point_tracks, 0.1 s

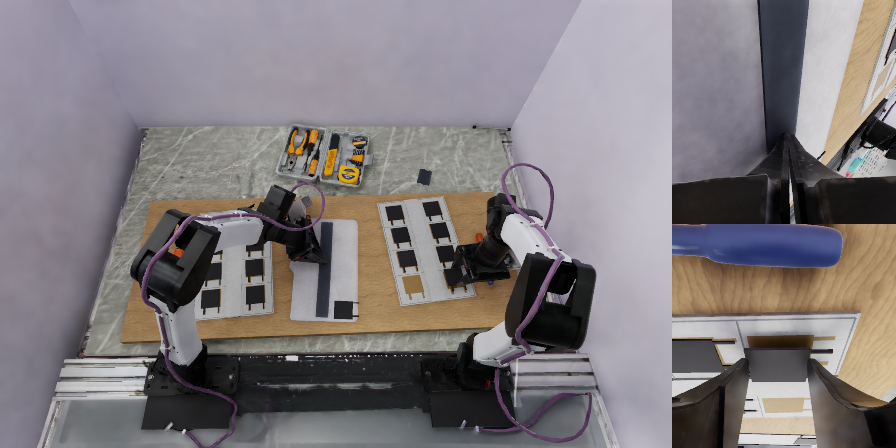R 307 124 1001, -3 52 86, 13 85 -51, 43. L -33 86 1028, 69 28 66, 71 -39 -58, 0. Camera 964, 2 -50 -86
0: (476.7, 251.9, 0.898)
1: (457.2, 262.6, 1.017)
2: (464.7, 286.2, 0.985)
10: (286.3, 246.4, 0.948)
11: (325.9, 256.6, 1.022)
12: (320.4, 259.3, 1.034)

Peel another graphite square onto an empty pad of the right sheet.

0: (476.0, 254.7, 0.904)
1: (457.3, 267.0, 1.020)
2: (463.9, 286.6, 0.993)
10: (285.9, 247.8, 0.952)
11: (324.5, 258.5, 1.028)
12: (318.9, 261.4, 1.039)
